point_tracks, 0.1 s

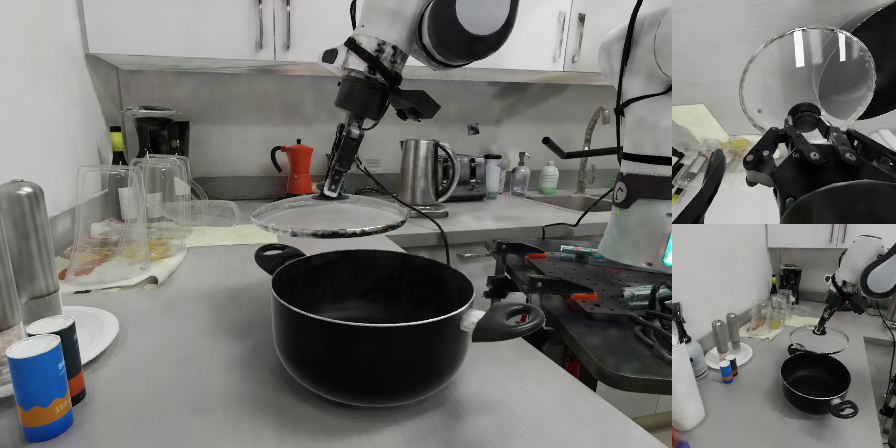R -9 -57 612, -33 92 20, 7 24 -97, 46. Camera 282, 0 -97 -23
0: (356.6, 111.1, 0.588)
1: (328.9, 184.0, 0.644)
2: (331.5, 190.2, 0.580)

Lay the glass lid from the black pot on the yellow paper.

0: (342.2, 106.7, 0.621)
1: (317.0, 177.6, 0.659)
2: (316.7, 179.4, 0.634)
